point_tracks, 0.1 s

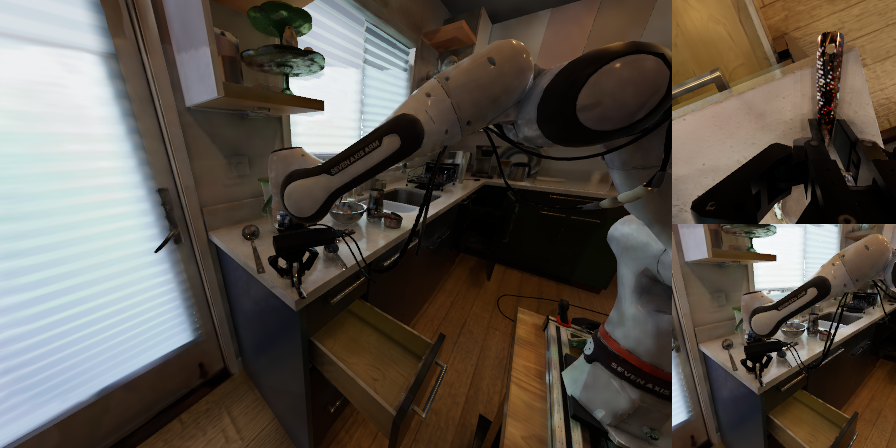R -112 157 586, -1 93 36, -91 14 -39, 17. Camera 377, 1 -93 -37
0: (293.0, 241.7, 0.542)
1: (302.2, 279.0, 0.593)
2: (289.2, 282.3, 0.579)

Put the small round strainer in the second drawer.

0: (294.0, 229.9, 0.527)
1: (300.6, 269.9, 0.574)
2: (293.3, 271.6, 0.567)
